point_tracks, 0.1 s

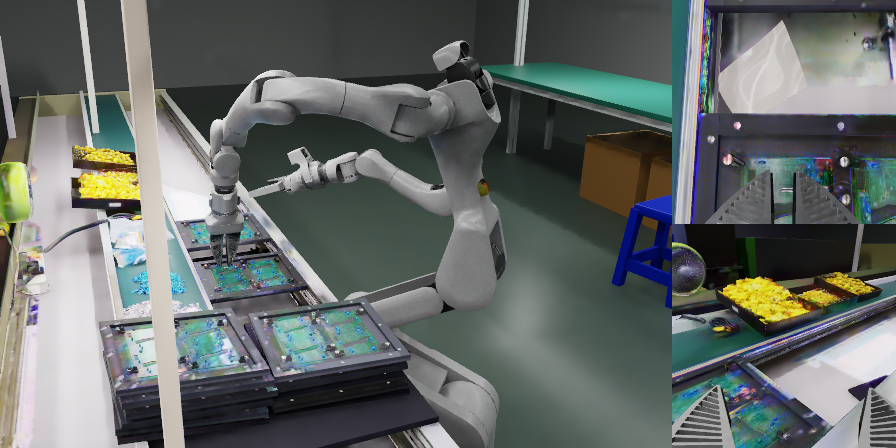R -246 -117 2355, -86 18 47, 40 -33 85, 118. L -317 106 2023, -9 84 54, 94 -10 31, 17. Base. Camera 806, 0 -94 -34
0: (291.8, 181.0, 2.298)
1: (251.0, 194.7, 2.296)
2: (271.4, 182.6, 2.413)
10: (224.3, 226.2, 1.958)
11: (230.6, 260.8, 2.029)
12: (217.7, 262.3, 2.018)
base: (0.000, 0.000, 0.000)

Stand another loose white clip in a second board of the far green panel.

0: (291.8, 180.9, 2.298)
1: (251.0, 194.7, 2.296)
2: (271.4, 182.5, 2.413)
10: (224.6, 226.3, 1.960)
11: (231.3, 260.9, 2.030)
12: (218.1, 262.5, 2.019)
